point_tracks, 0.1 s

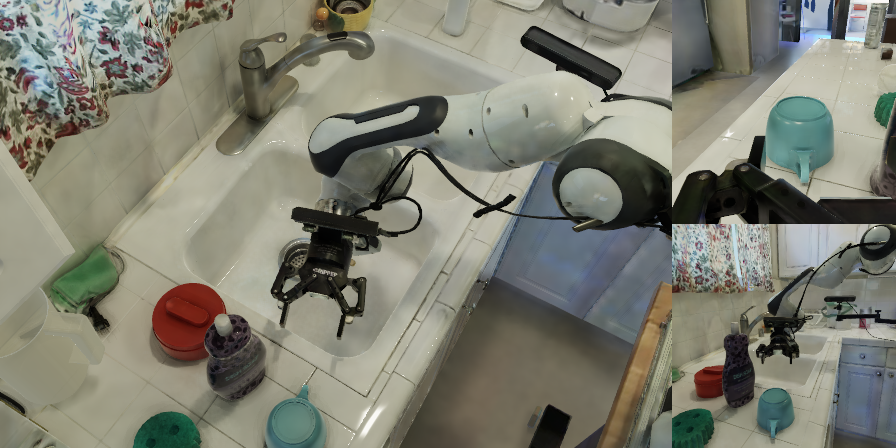R -42 172 977, -22 89 -40, -97 -19 12, 89. Camera 1007, 0 -55 -83
0: (326.9, 263.4, 1.025)
1: (343.2, 340.7, 0.971)
2: (276.3, 326.1, 0.983)

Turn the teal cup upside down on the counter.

0: (329.7, 262.8, 1.023)
1: (347.2, 340.1, 0.970)
2: (280.2, 326.5, 0.983)
